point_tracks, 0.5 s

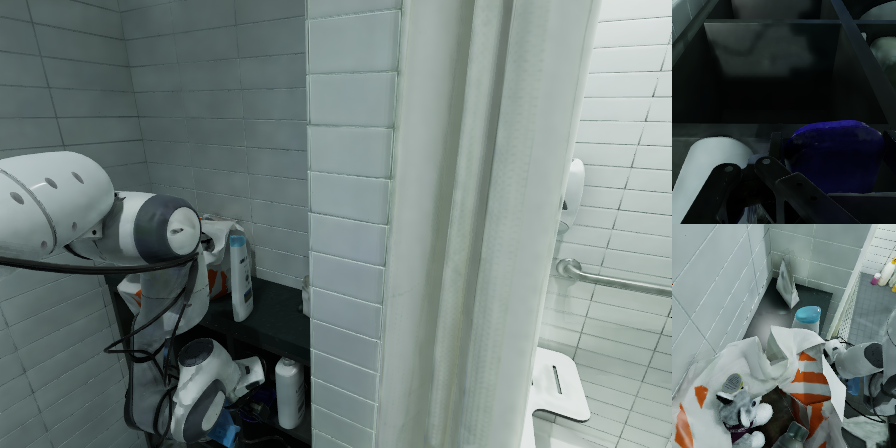R -227 508 870, 16 75 64, -91 -14 39, 70. Camera 502, 1 -94 -33
0: (235.3, 395.0, 0.793)
1: (265.2, 419.8, 0.853)
2: (238.1, 407.4, 0.888)

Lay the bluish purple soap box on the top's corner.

0: (209.9, 379.9, 0.689)
1: (234.5, 414.0, 0.743)
2: (218.6, 405.6, 0.764)
